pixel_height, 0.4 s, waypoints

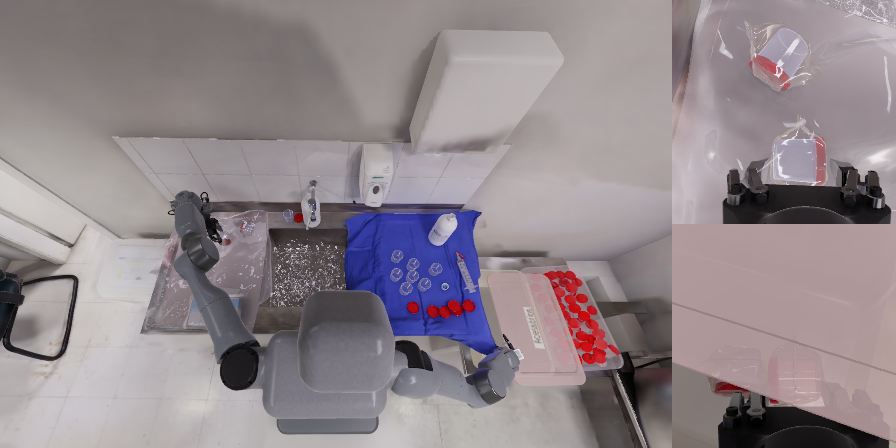R 843 1566 95, 37 92 14, 34 0 -94, 54. L -522 1252 592, 20 98 -3, 30 -9 -95, 67. Camera 1637, 2 88 47, 100 -2 0

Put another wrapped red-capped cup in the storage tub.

R495355068500500500498 L223237385500500500501
